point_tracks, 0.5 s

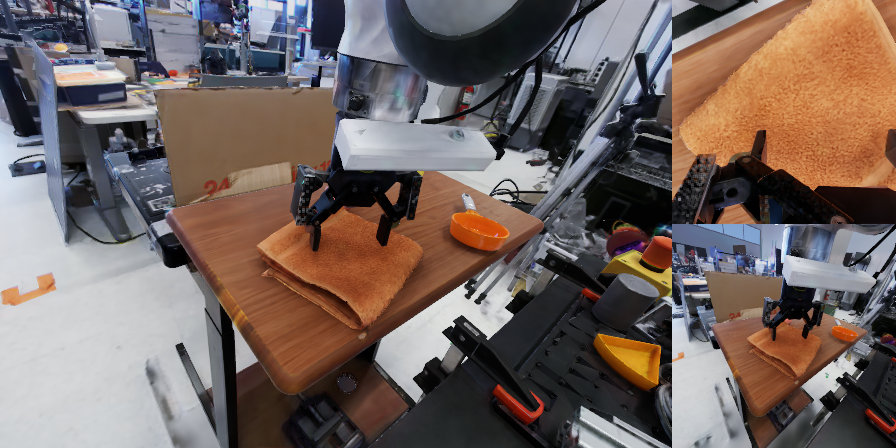R 16 27 417, -13 84 53, -95 5 -31, 87. Camera 277, 14 -84 -52
0: (365.1, 156.7, 0.353)
1: (386.2, 242.7, 0.434)
2: (307.4, 248.5, 0.401)

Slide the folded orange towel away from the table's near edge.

0: (362.4, 169.5, 0.364)
1: (383.4, 251.0, 0.445)
2: (306.5, 257.4, 0.412)
